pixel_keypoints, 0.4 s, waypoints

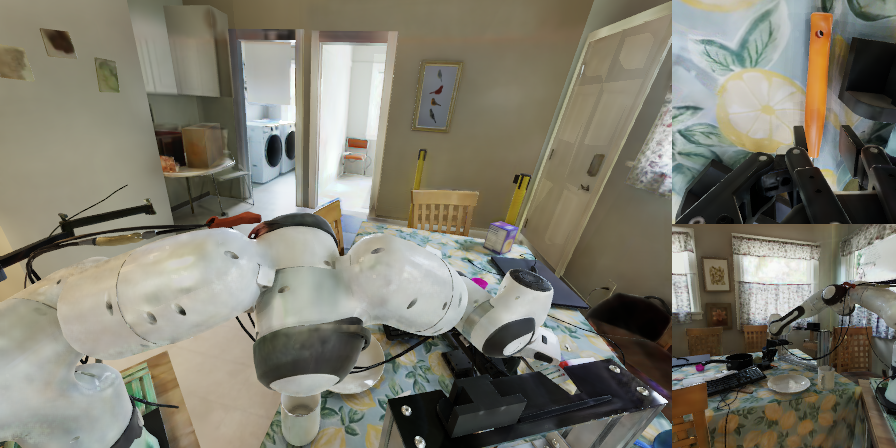R 390 397 682, 8 86 51, -27 -47 84, 30. Camera 650, 5 -91 -40

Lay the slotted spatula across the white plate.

R665699515661755518648730508
